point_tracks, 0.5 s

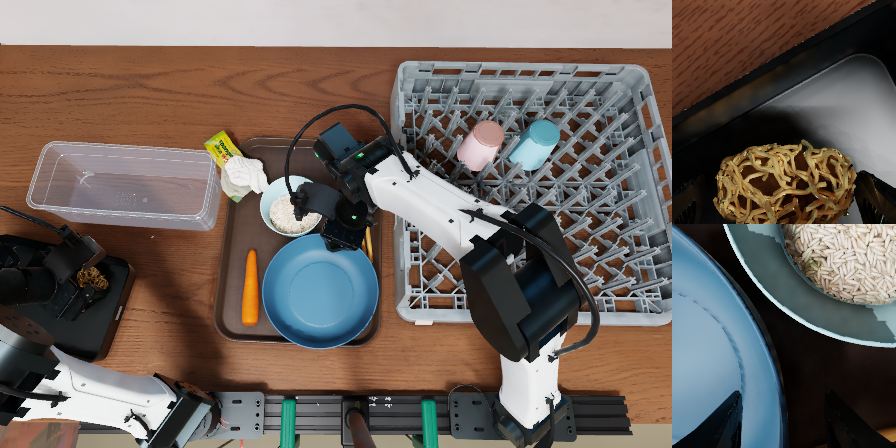R 0 25 777, -28 45 85, 30 -80 53, 37. L -450 105 781, 23 8 97, 75 62 -23, 72. Camera 792, 0 -33 -94
0: (357.3, 205.3, 0.675)
1: (331.4, 251.0, 0.762)
2: (340.7, 225.2, 0.792)
10: (28.0, 285.9, 0.664)
11: (104.7, 298.5, 0.771)
12: (73.6, 265.7, 0.791)

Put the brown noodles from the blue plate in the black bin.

0: (356.0, 207.9, 0.684)
1: (334.3, 245.0, 0.780)
2: (337.6, 236.1, 0.790)
10: (17.7, 282.0, 0.645)
11: (96.5, 294.2, 0.754)
12: (63.5, 260.1, 0.771)
